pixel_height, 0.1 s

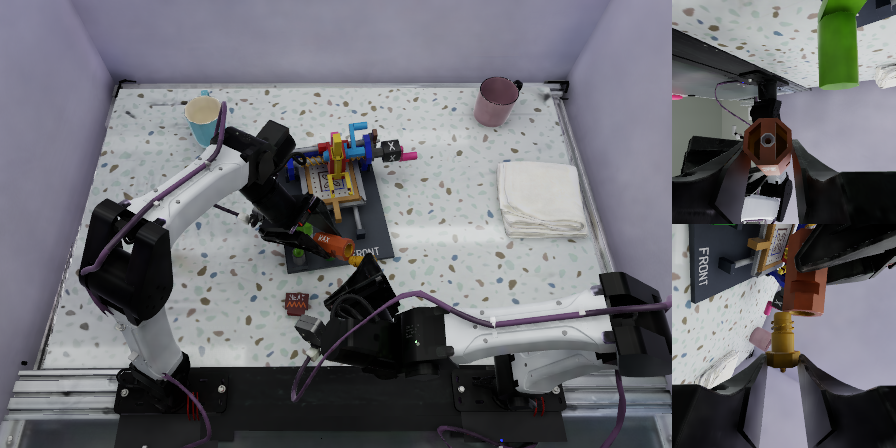R 56 762 338, -27 44 85, -40 -86 32, 30. L -15 785 390, 58 76 -31, 48 -1 88, 36. Camera 949, 0 88 48, 100 0 0

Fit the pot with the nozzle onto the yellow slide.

R371259201507506505470 L326243162500500501464
